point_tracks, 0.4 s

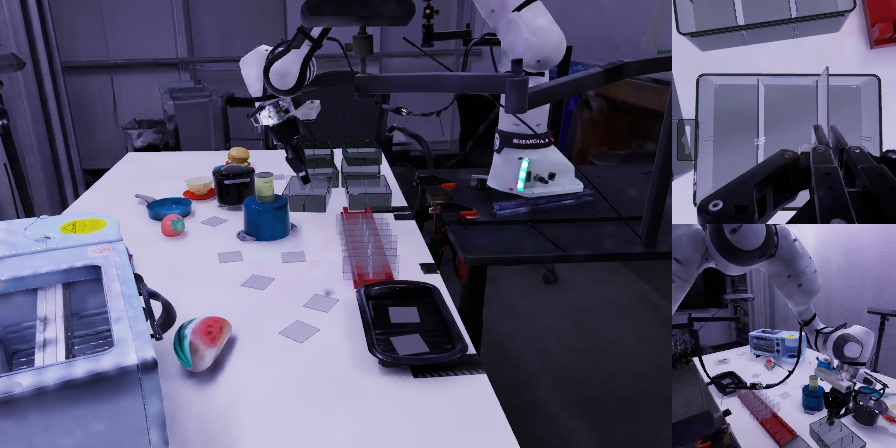R -78 -119 1487, 38 87 31, -9 37 -93, 7. Camera 534, 0 -92 -38
0: (287.7, 136.7, 1.449)
1: (306.9, 177.2, 1.500)
2: (305.5, 180.3, 1.474)

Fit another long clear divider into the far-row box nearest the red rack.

0: (287.7, 139.4, 1.453)
1: (306.8, 180.1, 1.500)
2: (305.7, 182.4, 1.482)
